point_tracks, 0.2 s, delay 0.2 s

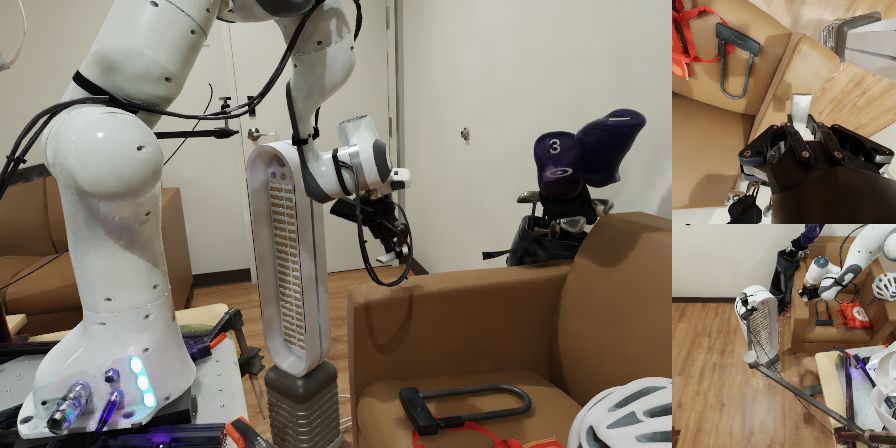R 142 67 1100, 32 84 44, -57 -21 80, 31. Camera 485, -5 -96 -28
0: (380.7, 209.4, 1.047)
1: (401.2, 254.0, 1.080)
2: (387.4, 248.7, 1.120)

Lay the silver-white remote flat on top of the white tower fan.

0: (365.3, 162.5, 1.021)
1: (378.5, 208.4, 1.074)
2: (371.3, 207.7, 1.085)
